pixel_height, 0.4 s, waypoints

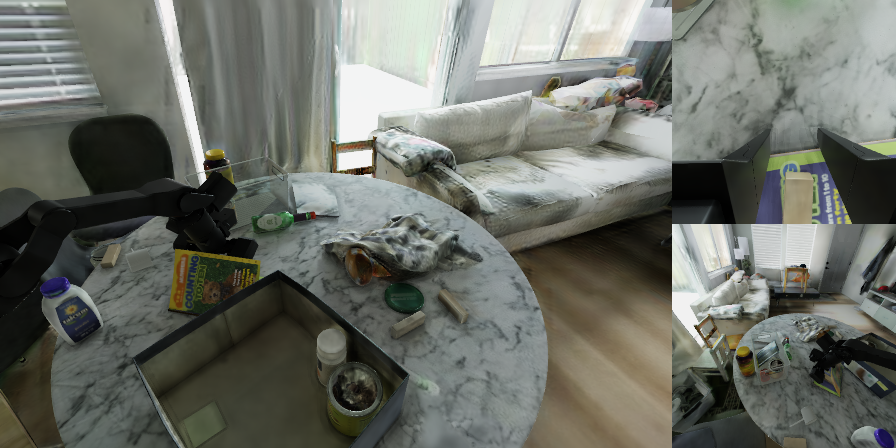R -254 536 608, 13 93 34, 96 -3 -29, 42. Camera 562, 1 57 82, 100 -1 0

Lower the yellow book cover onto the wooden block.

R230255033510495500506
